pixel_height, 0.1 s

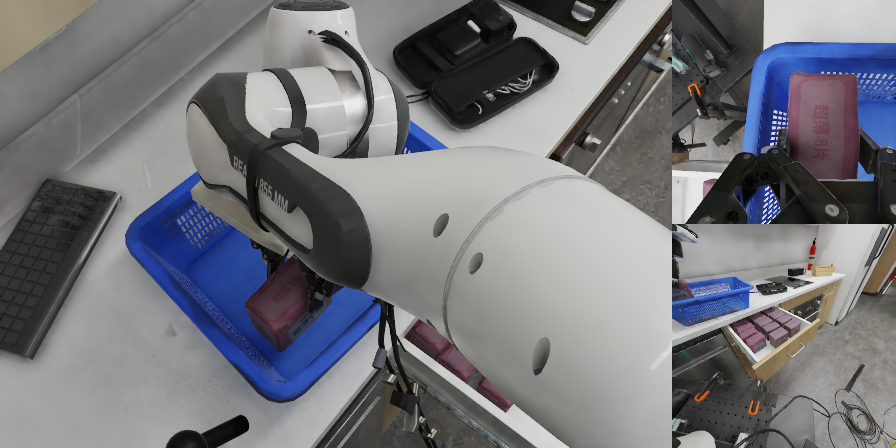R -81 693 304, -12 91 -40, -76 18 63, 58. Camera 851, -4 87 50, 100 4 0

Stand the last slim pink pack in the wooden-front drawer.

R338276214499501503460
